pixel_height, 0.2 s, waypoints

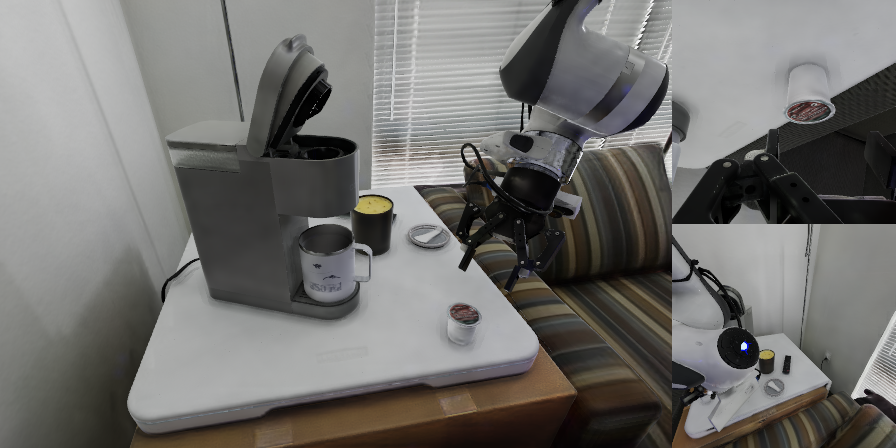R 209 340 410, -47 75 -46, 70 0 -72, 66. Camera 434, -2 51 86, 100 4 0

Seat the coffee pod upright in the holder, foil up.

R486277095500500500501
